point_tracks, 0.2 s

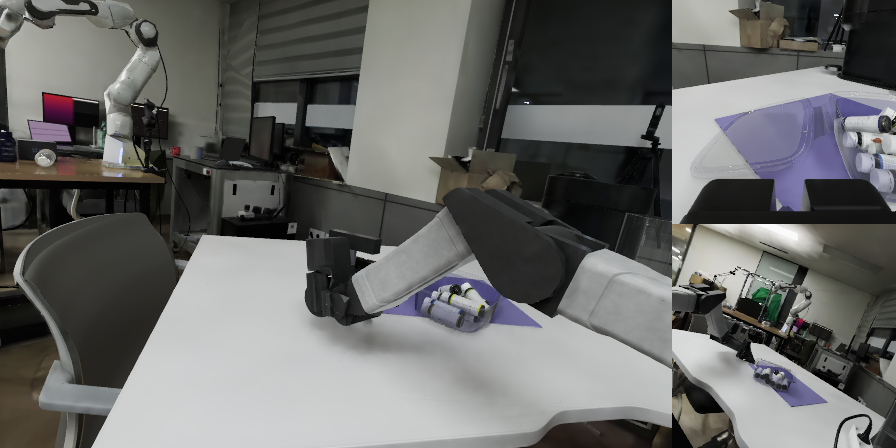R 73 155 718, 55 -2 84, 83 17 -54, 0. Camera 294, 12 -97 -20
0: (340.5, 315.3, 0.617)
1: (368.2, 299.9, 0.723)
2: (377.1, 302.8, 0.712)

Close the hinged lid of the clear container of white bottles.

0: (349.1, 307.4, 0.643)
1: (374.7, 293.6, 0.748)
2: (383.3, 296.3, 0.738)
